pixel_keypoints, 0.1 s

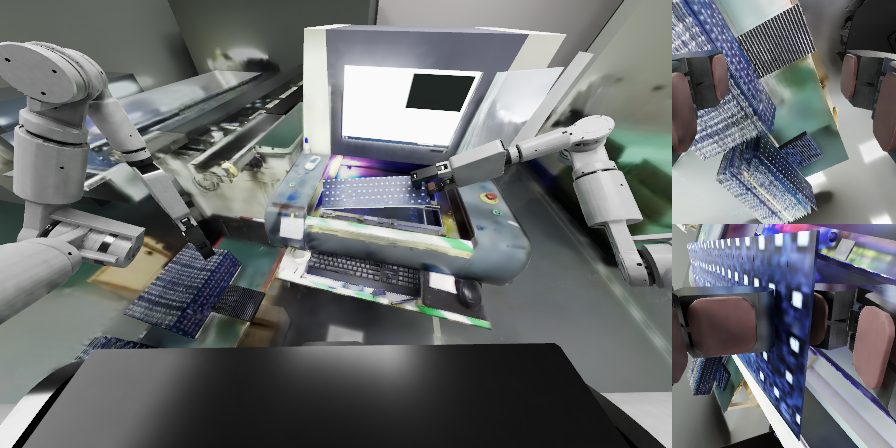R 265 -128 709, -79 23 57, 62 27 74, 0. L -447 72 621, 1 76 65, 76 42 -50, 102. Base. Camera 928, 1 -67 -74

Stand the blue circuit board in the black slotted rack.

R609431475572447477573449478 L347490500374547499360520500 B500500500
